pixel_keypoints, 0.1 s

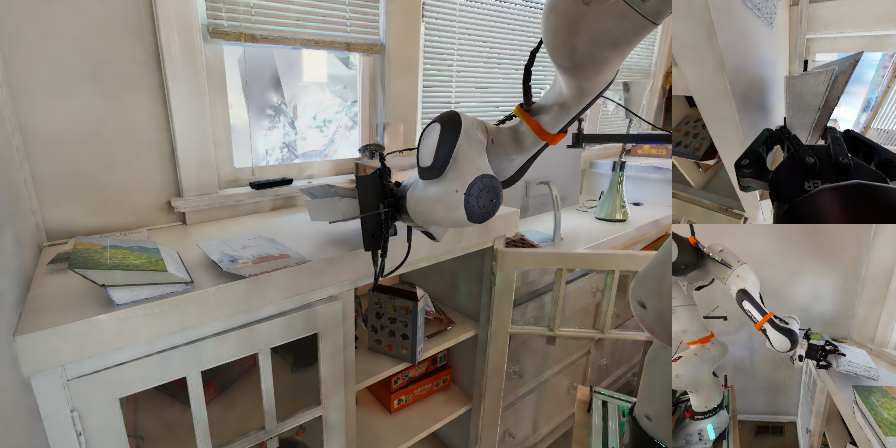R 66 -46 847, -42 -3 91, -12 -99 -9, 51. Camera 277, -3 -96 -27

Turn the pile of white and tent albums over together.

R560467501530481499529458503
